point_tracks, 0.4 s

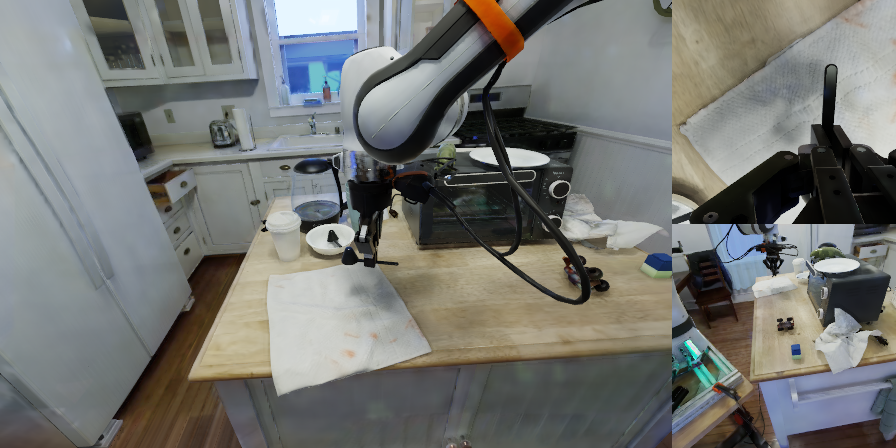R 68 70 528, 6 90 43, -32 42 -85, 9. Camera 417, -7 -88 -46
0: (370.4, 202.3, 0.477)
1: (372.4, 255.6, 0.541)
2: (369.2, 263.5, 0.516)

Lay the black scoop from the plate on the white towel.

0: (349.3, 226.7, 0.493)
1: (354.1, 275.9, 0.555)
2: (351.9, 282.1, 0.538)
